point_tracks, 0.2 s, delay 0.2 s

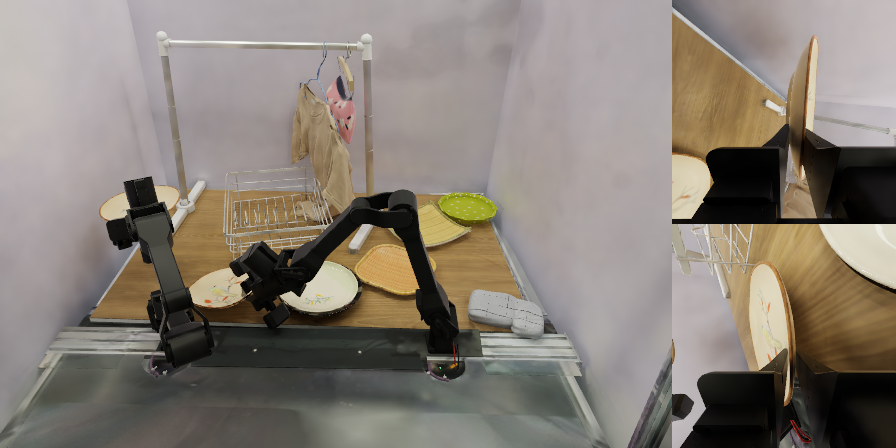R -224 180 1196, -61 31 73, 52 85 8, 6. L -462 -11 1175, -40 -9 91, -18 -97 -17, 6. Camera 822, 0 -85 -52
0: (270.6, 285.9, 1.109)
1: (243.1, 291.8, 1.195)
2: (248.7, 300.6, 1.197)
10: (149.4, 223.8, 1.065)
11: (146.0, 214.4, 1.173)
12: (148.6, 224.7, 1.177)

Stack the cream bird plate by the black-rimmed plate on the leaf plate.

0: (272.7, 285.1, 1.103)
1: (243.8, 289.5, 1.188)
2: (247.9, 296.3, 1.190)
10: (149.4, 223.7, 1.065)
11: (146.3, 215.5, 1.173)
12: (148.3, 223.4, 1.177)
